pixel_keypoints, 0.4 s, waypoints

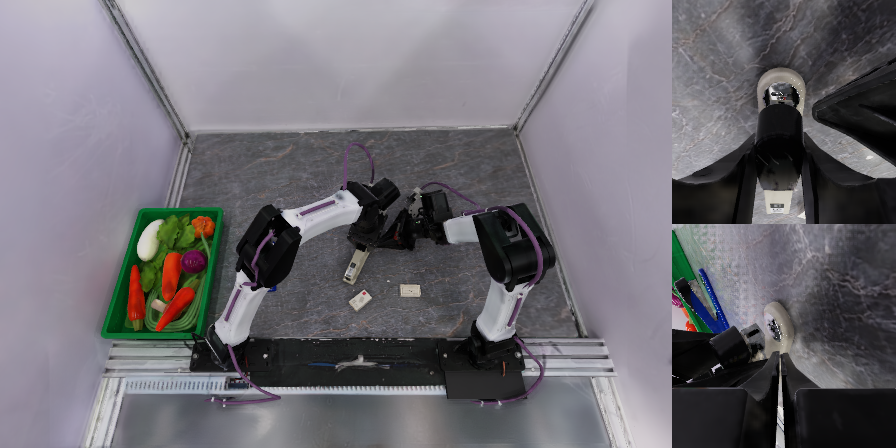R 124 50 1044, -75 8 66, 59 54 60, 0. L 79 56 1031, 14 29 95, 91 33 -24, 28. Camera 963, -3 -49 -87

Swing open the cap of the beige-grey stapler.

R578524499539524499542530499 L525512500531532503524528497
